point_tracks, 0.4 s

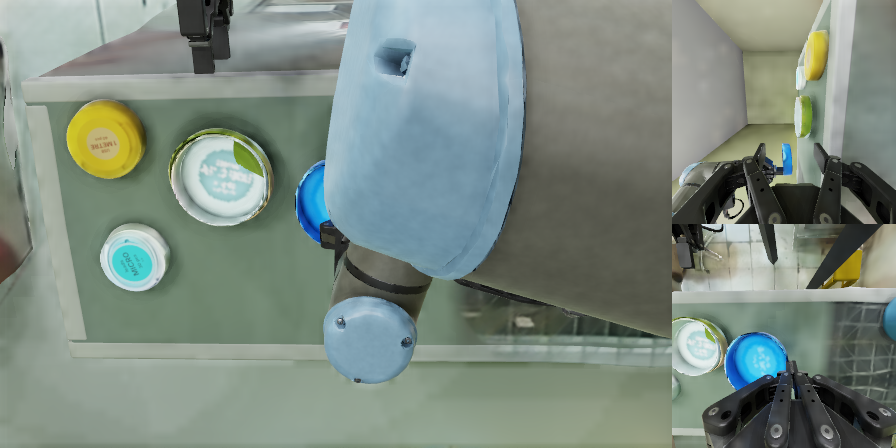R 53 -16 964, 9 -38 92, 99 -1 -11, 3. L -138 -181 936, 4 92 39, 10 -39 92, 74. Camera 852, -9 39 -92
0: (376.4, 252.6, 0.854)
1: (371.7, 209.8, 0.966)
2: (391.4, 209.6, 0.963)
10: (201.6, -49.7, 0.889)
11: (222.3, 54.2, 0.979)
12: (202.8, 72.0, 0.893)

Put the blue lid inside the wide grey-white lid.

0: (241.9, 219.1, 0.848)
1: (256.1, 203.8, 0.967)
2: (273.1, 203.7, 0.965)
10: (201.6, -49.7, 0.889)
11: (222.3, 54.1, 0.979)
12: (202.9, 71.9, 0.893)
